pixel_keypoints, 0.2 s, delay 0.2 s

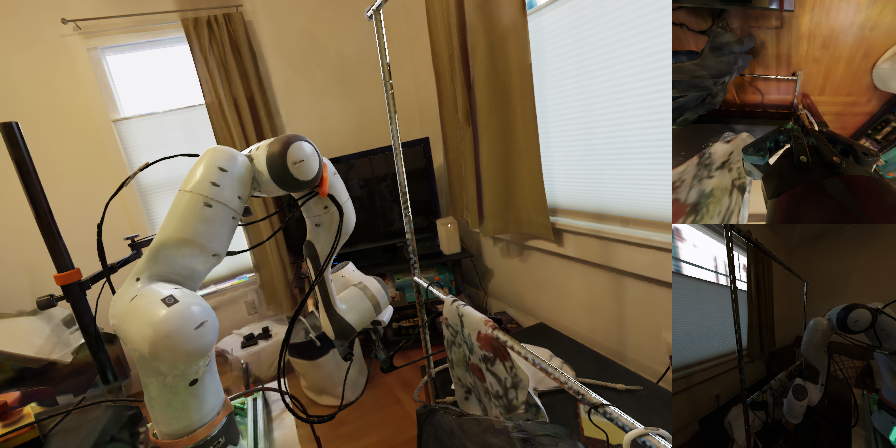R 146 415 979, 41 87 26, -23 -17 96, 6. Camera 849, -19 -96 -22

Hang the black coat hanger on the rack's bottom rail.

R534665501554723485546706514
